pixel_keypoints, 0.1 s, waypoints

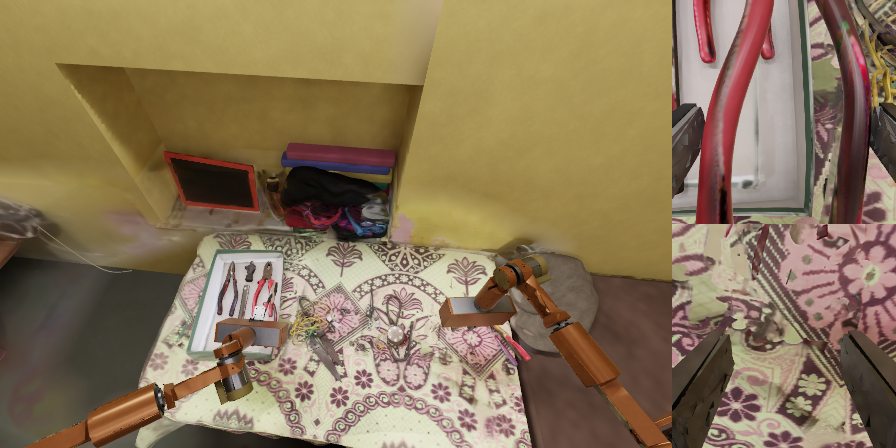R 345 284 877, 0 62 79, 100 -3 3, 37. L -197 277 883, 3 14 99, 100 7 -4, 57. Base. Camera 995, 0 -62 -78

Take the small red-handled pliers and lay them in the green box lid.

R670627521644656515659651522 L407662550426651545414650542 B500500500
